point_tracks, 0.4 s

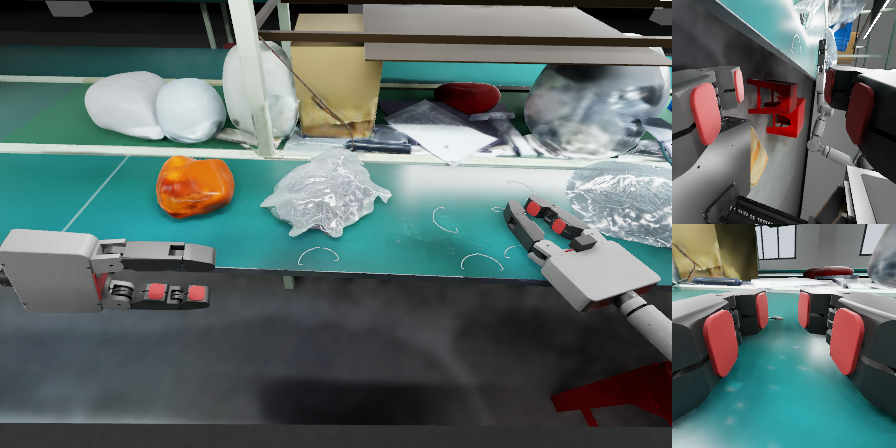R 474 -46 819, -28 -66 69, 96 -19 21, 48. L -259 110 632, 93 9 37, 33 -66 -68, 106. Base. Head 0 46. Camera 580, 0 -69 -72
0: (557.0, 238.3, 0.736)
1: (510.1, 208.3, 0.812)
2: (532.4, 203.5, 0.826)
10: (134.8, 277.7, 0.588)
11: (207.0, 261.2, 0.589)
12: (203.3, 295.9, 0.674)
base: (0.000, 0.000, 0.000)
head: (0.000, 0.799)

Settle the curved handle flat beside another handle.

0: (557.5, 238.4, 0.736)
1: (510.1, 208.3, 0.812)
2: (533.5, 203.4, 0.827)
10: (134.8, 277.7, 0.588)
11: (207.0, 261.1, 0.589)
12: (203.3, 295.8, 0.674)
